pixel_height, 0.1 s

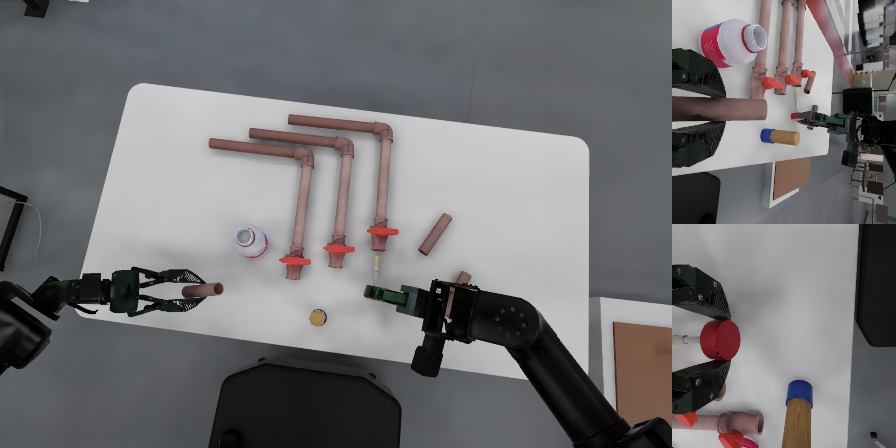R 87 935 36, -57 81 17, -79 -59 18, 42. L -278 851 39, 91 42 4, 4 0 -100, 25. Camera 964, 0 98 21, 100 0 0

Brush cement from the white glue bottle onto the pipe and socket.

R373297030501500500458 L201291113500500500475
